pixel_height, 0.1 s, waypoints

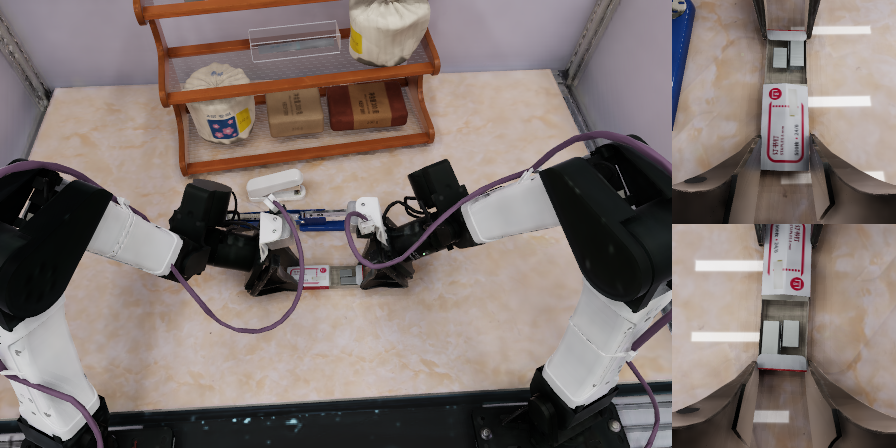R 44 724 391, -84 54 -6, -6 2 100, 37. L -64 722 388, 92 40 4, 5 -1 -100, 38. Camera 745, 0 83 56, 100 0 0

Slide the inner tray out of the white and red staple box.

R363273021500500499513 L297274023499499501497
